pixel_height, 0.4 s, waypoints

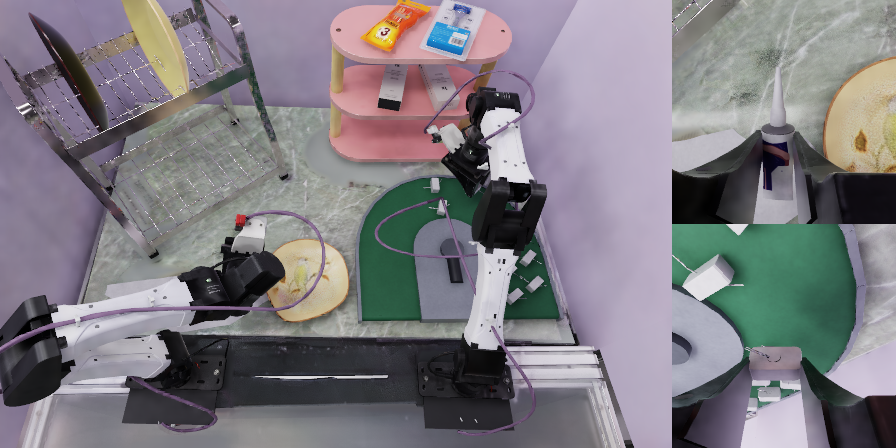R 360 859 607, -1 100 1, 70 0 71, 38. L -178 849 400, -9 51 86, 98 20 -2, 26. Camera 962, 2 87 50, 100 -3 0

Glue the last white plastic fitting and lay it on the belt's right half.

R489197062496481499462 L221266102471450472474
